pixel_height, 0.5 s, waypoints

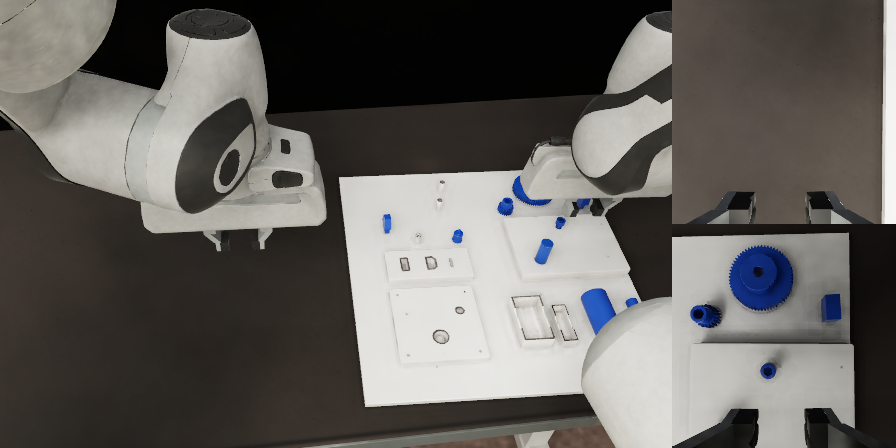R 350 628 605, -4 100 2, 100 4 9, 26. L -100 579 497, 0 100 0, 100 0 8, 27. Camera 708, 2 74 67, 100 -2 0

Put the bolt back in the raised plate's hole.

R646227129498501495501 L240240129500500500501
